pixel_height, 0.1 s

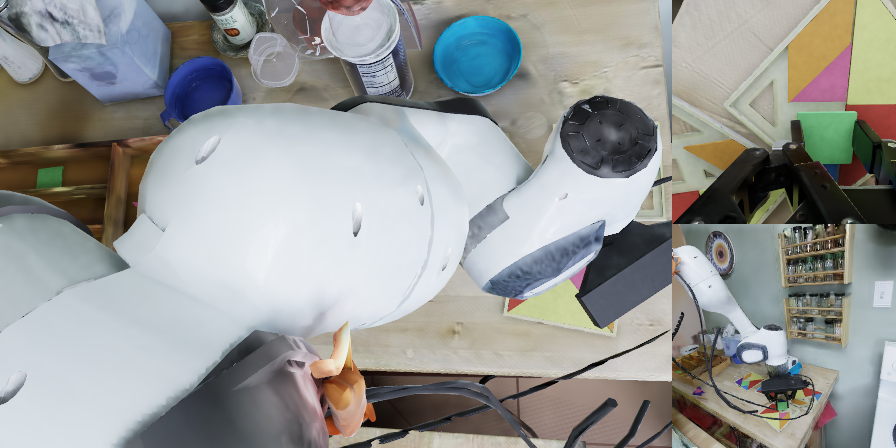R 90 831 214, 0 100 1, -86 0 -52, 41. Camera 856, -22 93 30, 97 23 0

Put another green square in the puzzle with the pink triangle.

R571251020499499499490
